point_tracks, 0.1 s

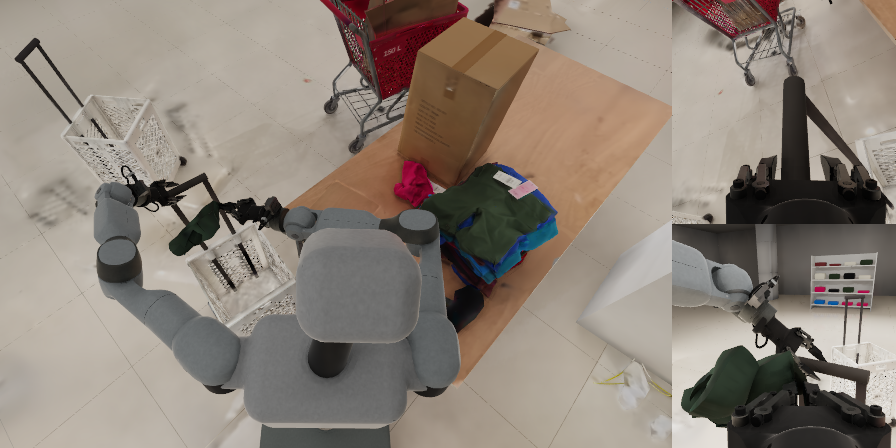R -381 -59 1203, -91 -18 38, 37 -78 51, 9. L -593 -128 1376, 33 -20 92, 54 84 -1, 51. Camera 1287, 2 -53 -85
0: (251.0, 212.2, 1.157)
1: (219.4, 209.6, 1.196)
2: (224.0, 203.0, 1.210)
10: (155.9, 194.4, 1.265)
11: (185.6, 198.4, 1.376)
12: (175.7, 182.6, 1.377)

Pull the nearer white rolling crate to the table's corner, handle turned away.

0: (257.2, 207.4, 1.182)
1: (226.9, 203.9, 1.224)
2: (230.0, 199.5, 1.234)
10: (155.1, 193.7, 1.263)
11: (185.8, 199.1, 1.374)
12: (174.2, 180.8, 1.375)
